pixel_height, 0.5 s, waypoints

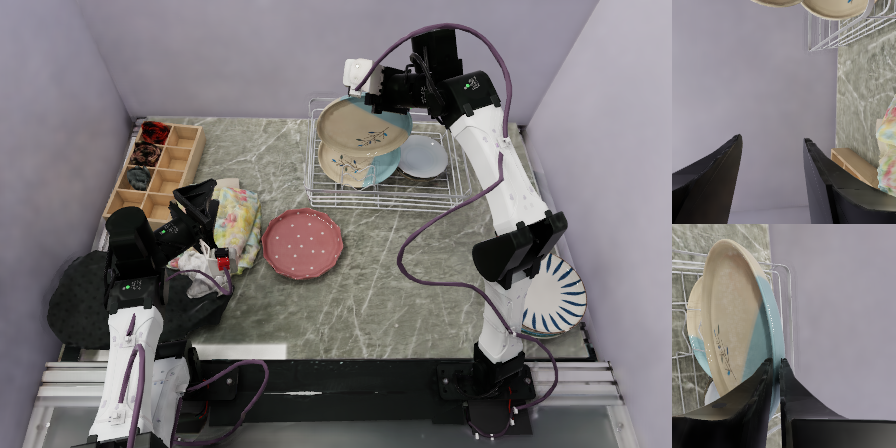R 101 606 663, -66 53 53, 6 -67 74, 9. L -196 686 467, 69 12 71, 0 99 -17, 50. Camera 964, 4 86 52, 100 -4 0

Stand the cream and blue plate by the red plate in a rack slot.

R370105309489501500491 L214196277500500500499
